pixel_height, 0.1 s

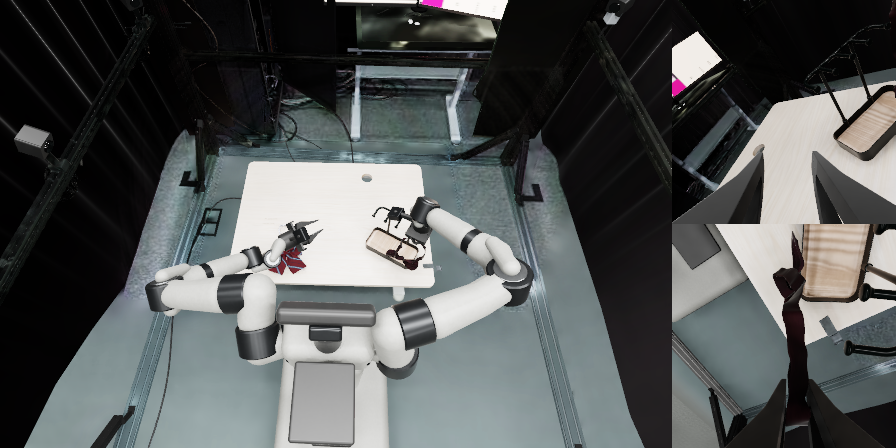R 258 1039 567, 0 100 -2, 52 2 86, 13. L -65 1031 618, 83 10 54, 42 51 -75, 31. Camera 1287, 0 85 52, 100 0 0

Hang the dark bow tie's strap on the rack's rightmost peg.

R419242246500501500487 L318226257500500500502
